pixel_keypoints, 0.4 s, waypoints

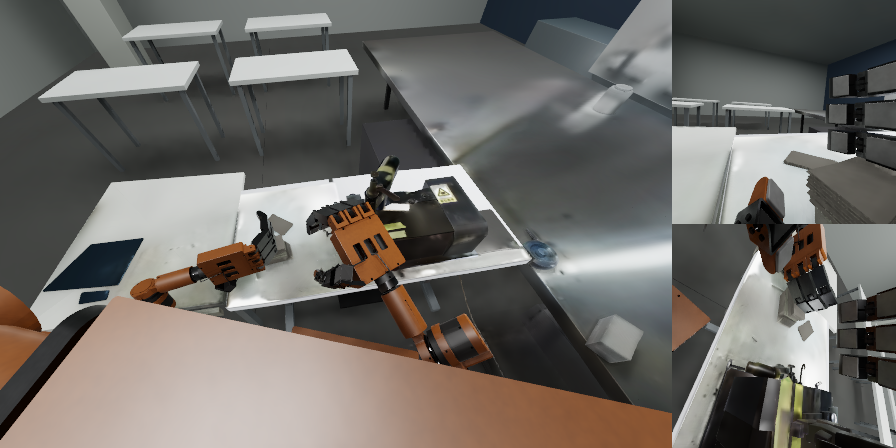R -32 88 587, -40 55 73, -28 69 -67, 85, tips -130 -40 142, -189 -138 129, -166 -168 126, -140 -193 114. L -316 58 802, -41 -54 74, 55 -79 -27, 82, tips -132 51 136, -174 143 126, -149 171 125, -122 196 114. Base. Head 11 51. Camera 739, -2 -61 -79

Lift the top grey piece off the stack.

R507515501494530496482575505t500500500i500500500m500500500r500500500 L415559505417510506405540503t500500500i500500500m500500500
